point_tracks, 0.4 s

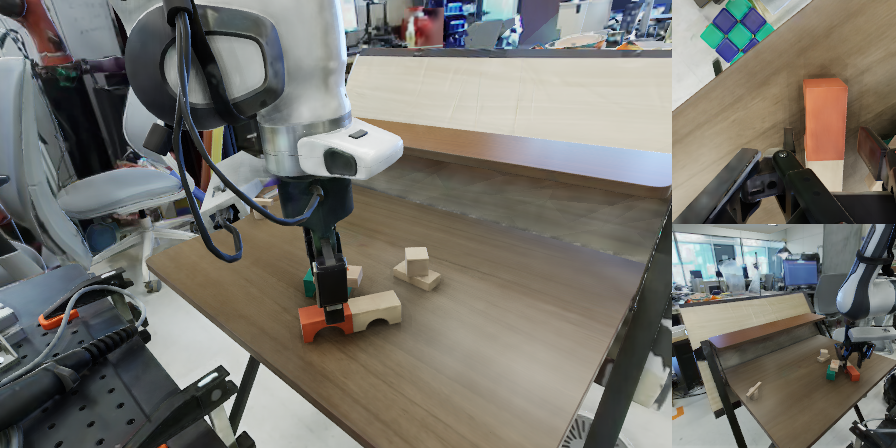R -7 91 467, 10 89 44, -17 -42 89, 51. Camera 334, -9 -89 -45
0: (317.8, 208.2, 0.414)
1: (335.5, 320.7, 0.435)
2: (325.8, 284.3, 0.499)

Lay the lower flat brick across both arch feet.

0: (303.7, 106.7, 0.377)
1: (314.5, 238.2, 0.395)
2: (320.2, 204.3, 0.468)
